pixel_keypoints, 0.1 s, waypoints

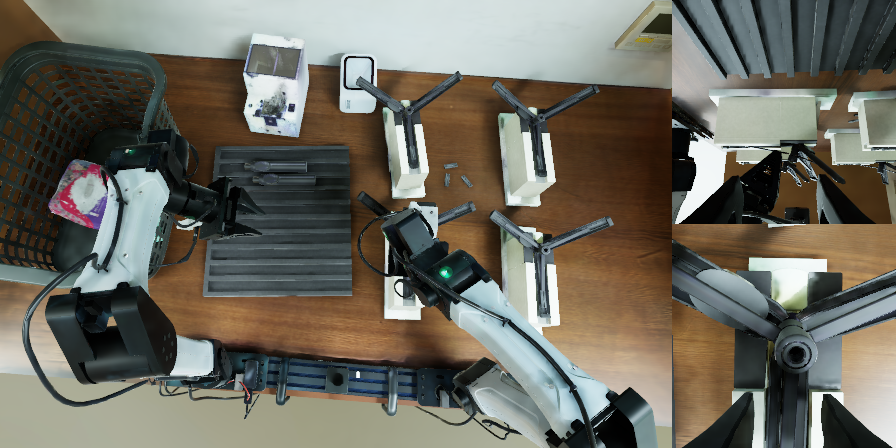R 147 48 794, 3 -16 99, 100 4 -2, 31. L -147 -2 747, 70 26 66, 6 -95 31, 35. Camera 897, 1 -30 -95

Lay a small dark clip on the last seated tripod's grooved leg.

R596551432565522440597524442 L361470500423475501419522499
